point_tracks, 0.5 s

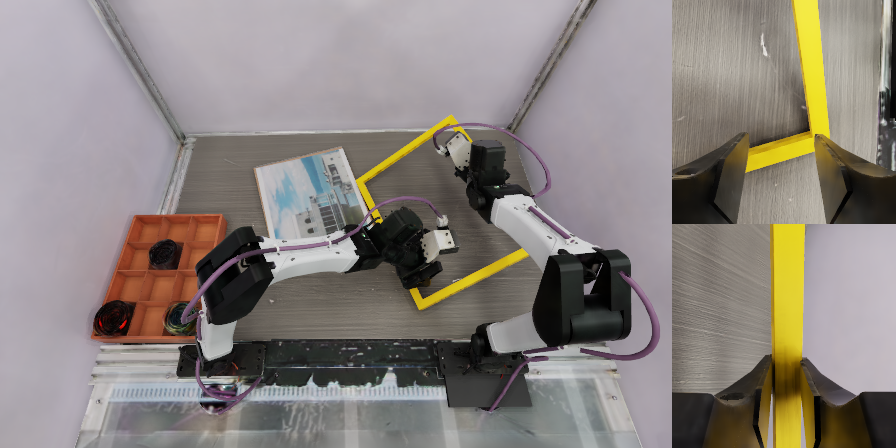R 393 -127 843, 37 -43 82, 58 -59 -57, 20. L 212 115 795, 82 29 50, 8 80 -59, 51. Camera 859, -2 -50 -87
0: (492.4, 190.4, 0.744)
1: (485.0, 179.0, 0.854)
2: (498.4, 168.2, 0.832)
10: (387.9, 260.2, 0.735)
11: (428.8, 285.7, 0.774)
12: (421.7, 259.2, 0.816)

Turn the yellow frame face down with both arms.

0: (488.3, 177.9, 0.701)
1: (492.1, 155.9, 0.790)
2: (498.4, 149.8, 0.775)
10: (400.7, 263.1, 0.739)
11: (441.3, 287.6, 0.777)
12: (433.6, 261.5, 0.819)
